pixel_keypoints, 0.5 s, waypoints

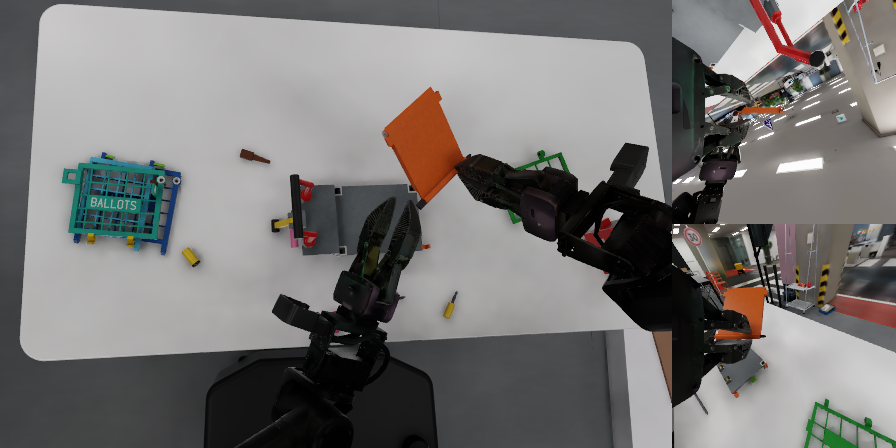R 189 -79 724, -64 -38 67, 33 65 68, 11. L 94 -27 694, 37 -93 1, 54 21 -82, 34. Camera 843, 18 -16 -97

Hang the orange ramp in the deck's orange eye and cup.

R698464500625415505626429495 L543547508587438507565430503
